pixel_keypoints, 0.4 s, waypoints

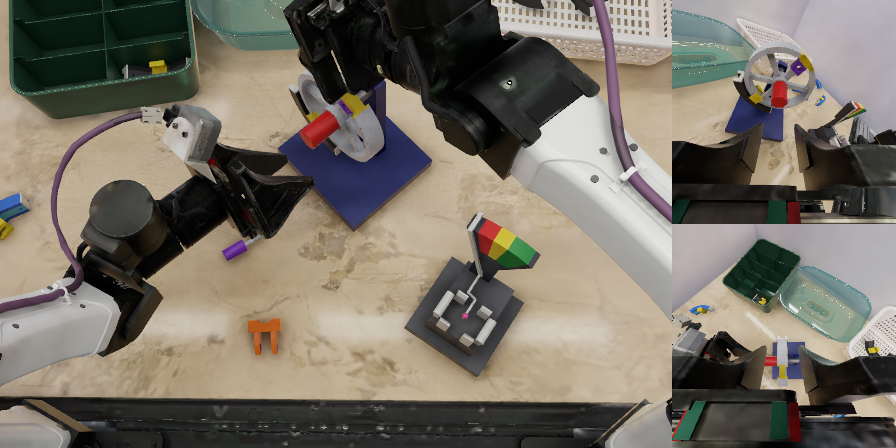R -9 -178 661, -58 -46 67, 74 -64 21, 54. L -53 -60 768, 75 -60 26, 61 49 -63, 49. Camera 848, -1 -33 -94

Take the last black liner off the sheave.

R572282500460259499521188501 L366511493470427485431383488
